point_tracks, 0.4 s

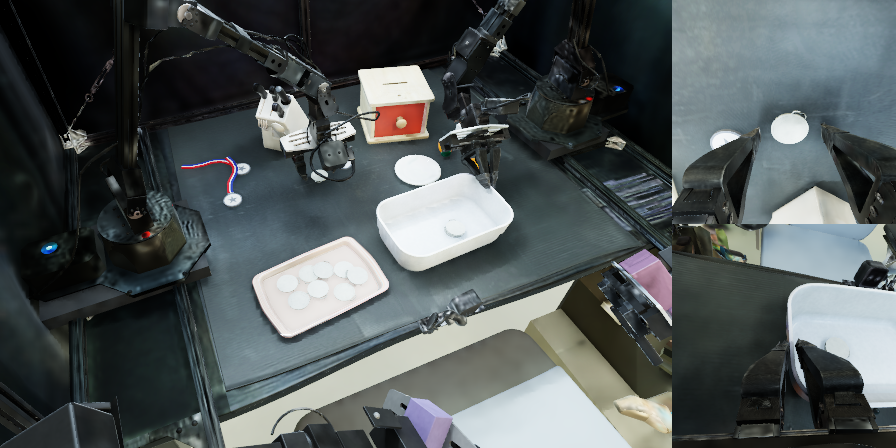R 297 -79 902, 28 94 -18, -88 18 -44, 5. L -37 -114 1017, 0 68 73, -92 28 -26, 58. Camera 680, 0 -68 -73
0: (469.0, 127.4, 0.923)
1: (494.0, 182.6, 0.907)
2: (484.5, 184.4, 0.896)
10: (317.6, 126.2, 0.929)
11: (302.4, 176.4, 1.007)
12: (335.6, 167.5, 1.027)

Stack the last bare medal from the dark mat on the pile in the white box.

0: (469.0, 127.4, 0.923)
1: (493.2, 182.8, 0.906)
2: (485.2, 184.2, 0.897)
10: (317.2, 122.8, 0.923)
11: (309.3, 171.6, 1.005)
12: (328.6, 166.4, 1.017)
